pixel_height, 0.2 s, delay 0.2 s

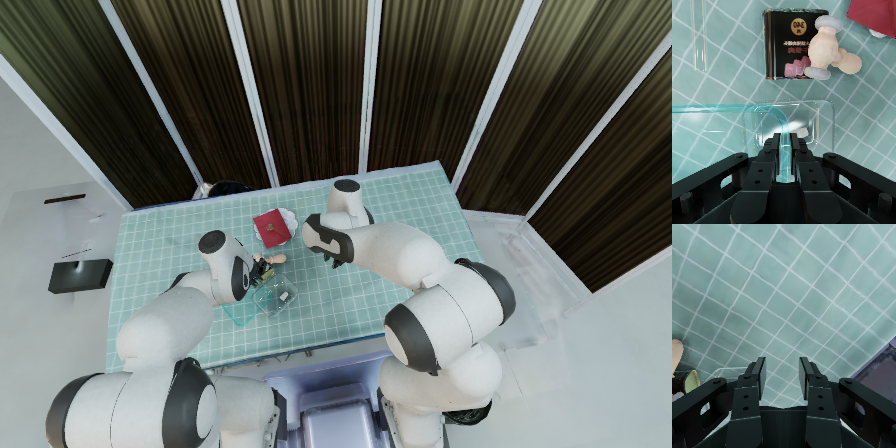R -29 1032 523, -15 97 -17, 70 -2 -71, 30. L -271 1053 461, 12 99 12, 71 -17 68, 9. Camera 1216, -1 84 54, 100 1 0

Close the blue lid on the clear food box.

R353258193510497492500 L269273156493498507491
